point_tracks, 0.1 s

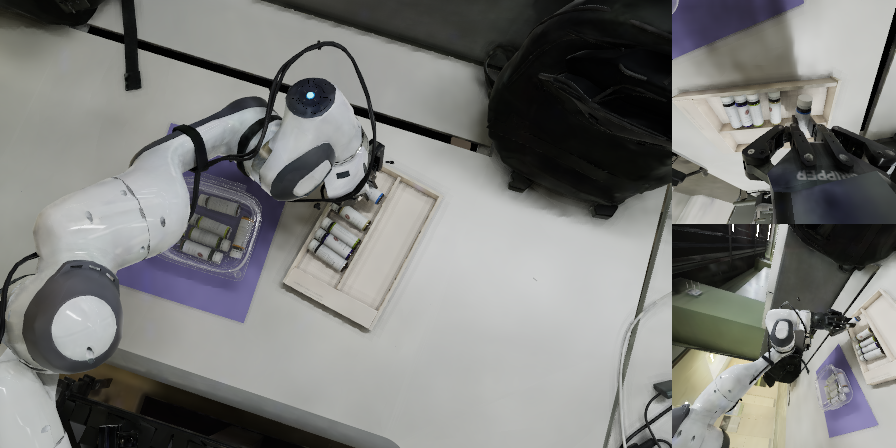R 56 -62 1311, 26 33 91, 58 -80 13, 22. Camera 1334, -1 -19 -98
0: (351.0, 162.7, 1.203)
1: (360.0, 199.2, 1.309)
2: (373.5, 180.6, 1.314)

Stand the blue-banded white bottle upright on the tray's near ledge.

0: (349.8, 162.5, 1.197)
1: (361.5, 195.1, 1.304)
2: (368.0, 186.2, 1.307)
